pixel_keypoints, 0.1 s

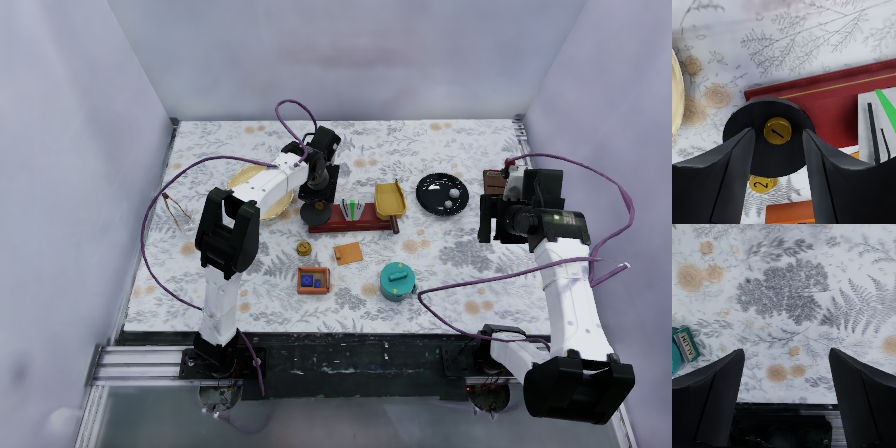R 360 18 877, 1 -9 100, 100 0 -1, 69. L -44 -66 1061, 9 13 99, 98 15 -11, 39. Camera 968, -2 -50 -87

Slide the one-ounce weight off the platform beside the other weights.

R684522500638512500680512500 L477453508494471507473466507
